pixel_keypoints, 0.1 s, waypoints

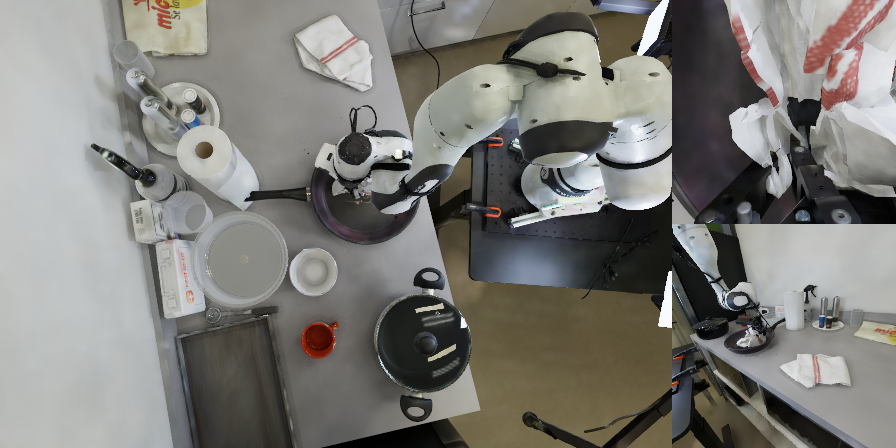R 33 -118 1190, -2 11 99, 37 93 -9, 33. Camera 1185, 0 -13 -99

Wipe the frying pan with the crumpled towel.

R522470486519475486522484489
